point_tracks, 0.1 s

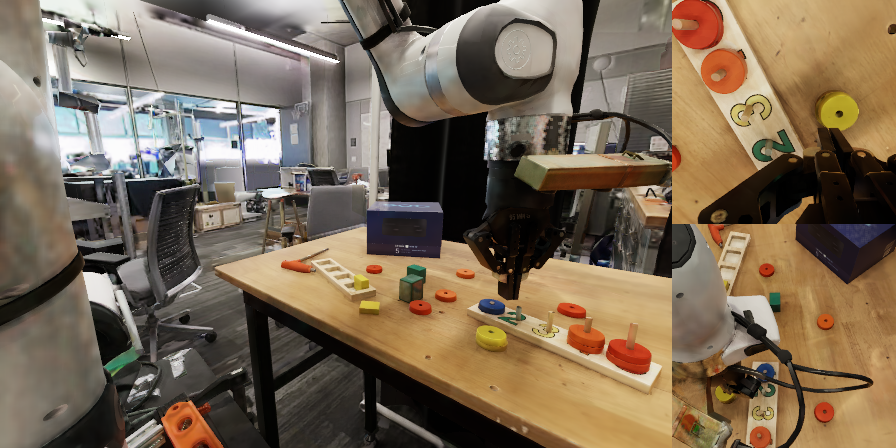R 231 87 407, 2 98 20, -99 5 -13, 0. Camera 254, -2 -98 -21
0: (517.8, 199.8, 0.383)
1: (515.9, 288.6, 0.408)
2: (502.2, 289.8, 0.406)

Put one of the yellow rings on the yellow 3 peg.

0: (513.3, 200.4, 0.382)
1: (525.3, 287.9, 0.411)
2: (484.0, 291.7, 0.403)
